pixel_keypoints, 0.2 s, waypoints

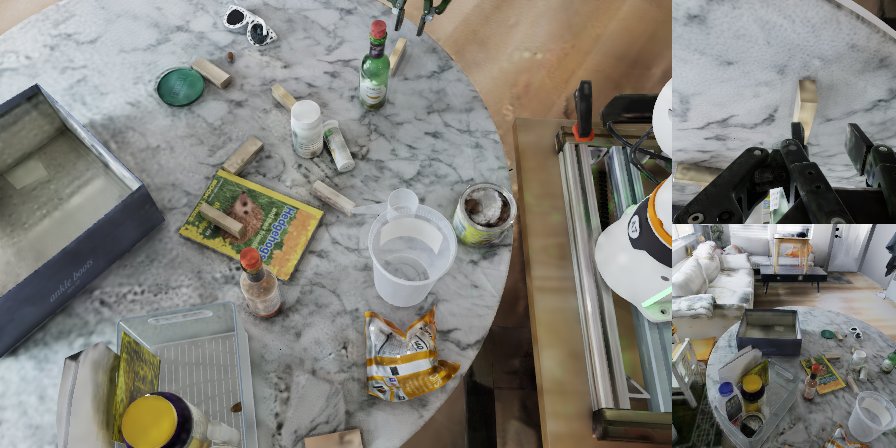R 132 -354 1025, -19 86 48, 92 32 -21, 34. Camera 816, 0 -45 -89

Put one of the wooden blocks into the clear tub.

R587121512553204512584217513
